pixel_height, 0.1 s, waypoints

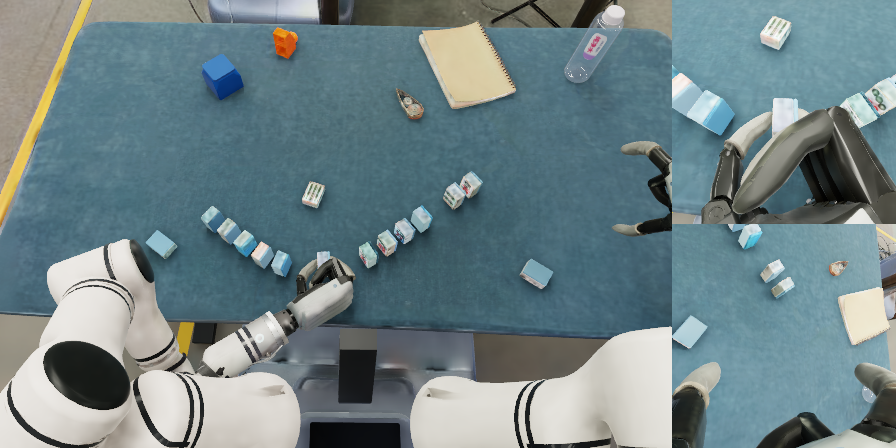R 409 636 319, -43 77 46, 5 -49 87, 100, tips 3 71 143, -1 162 136, -16 84 83, -30 82 71, -46 85 63. L -44 804 272, -3 68 73, 100 -5 8, 16, tips 17 93 119, 38 115 139, 35 81 84, 45 81 68, 59 83 57. Camera 856, -2 92 39, 100 3 0

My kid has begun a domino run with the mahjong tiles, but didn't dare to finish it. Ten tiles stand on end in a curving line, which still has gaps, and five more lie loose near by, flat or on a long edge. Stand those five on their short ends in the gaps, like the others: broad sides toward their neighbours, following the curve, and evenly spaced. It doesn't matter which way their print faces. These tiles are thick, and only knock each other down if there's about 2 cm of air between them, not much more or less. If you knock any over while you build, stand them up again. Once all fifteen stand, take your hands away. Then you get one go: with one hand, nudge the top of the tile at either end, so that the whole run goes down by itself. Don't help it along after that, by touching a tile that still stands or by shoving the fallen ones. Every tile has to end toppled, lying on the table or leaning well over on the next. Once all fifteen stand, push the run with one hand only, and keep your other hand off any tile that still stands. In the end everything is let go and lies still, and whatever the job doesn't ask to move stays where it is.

L324265039500501501484t500500501i500501500
